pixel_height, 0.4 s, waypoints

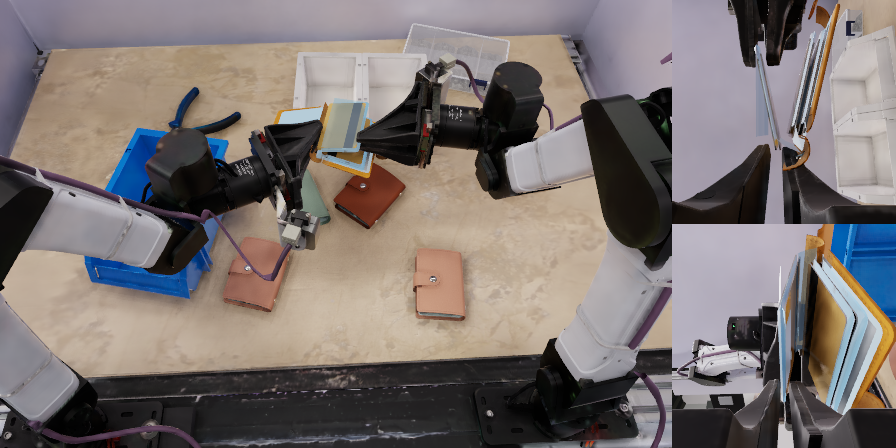R 42 501 447, -99 0 15, 0 100 -2, 6. L -29 508 458, 90 2 44, -1 100 -2, 8. Camera 702, 0 85 53, 100 0 0

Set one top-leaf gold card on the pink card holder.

R365138201501499500494 L307134195499502503500
